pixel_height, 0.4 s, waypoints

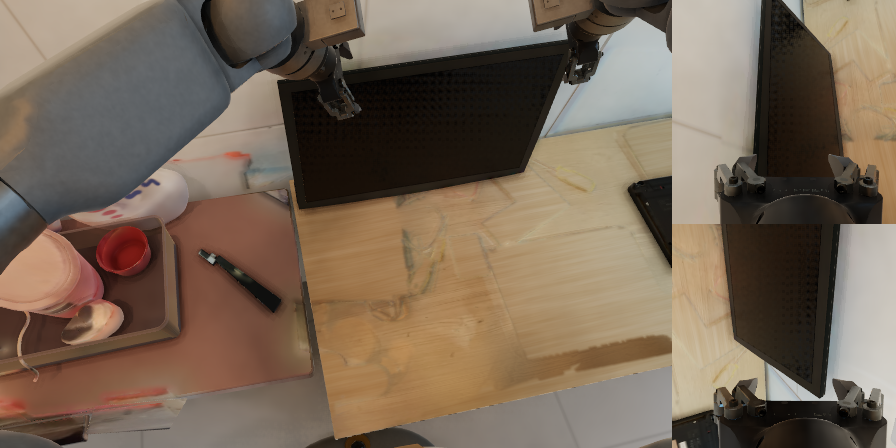R 362 507 570, 22 84 49, -17 -47 87, 81. L 28 507 506, 38 79 49, 16 46 -87, 80. Camera 927, 0 89 46, 100 0 0

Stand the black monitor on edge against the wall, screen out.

R567053428501500500499 L354083428502500500499
